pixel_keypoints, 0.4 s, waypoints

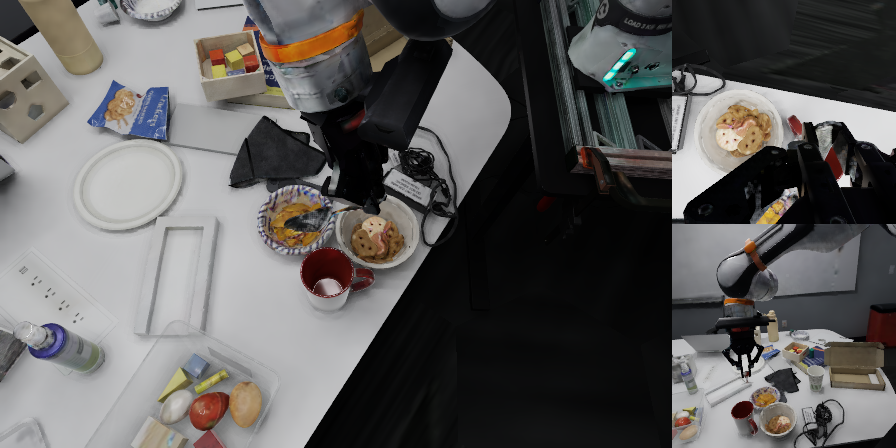R 47 -31 556, 32 62 72, -42 77 -48, 19. Camera 785, 1 -46 -89

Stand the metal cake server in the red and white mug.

R485396475535521409522537429
